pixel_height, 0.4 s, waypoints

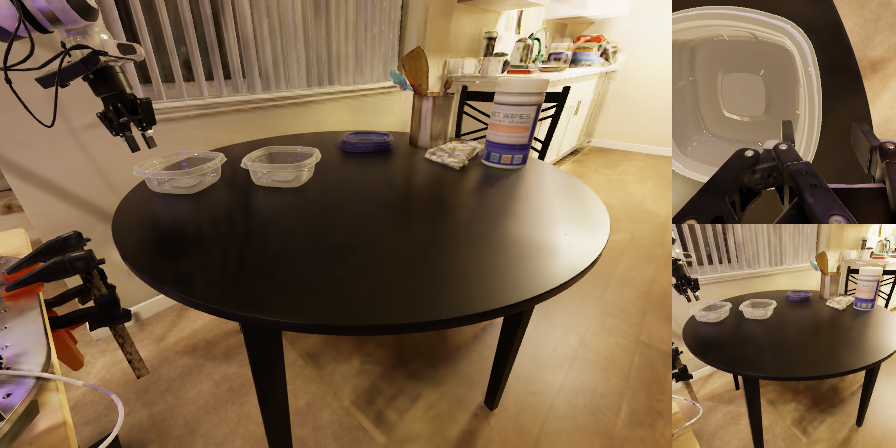R -456 157 701, 22 97 -6, -95 23 22, 46. Camera 248, -1 47 88, 100 2 0

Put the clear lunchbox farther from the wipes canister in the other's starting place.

R152161054501500500499
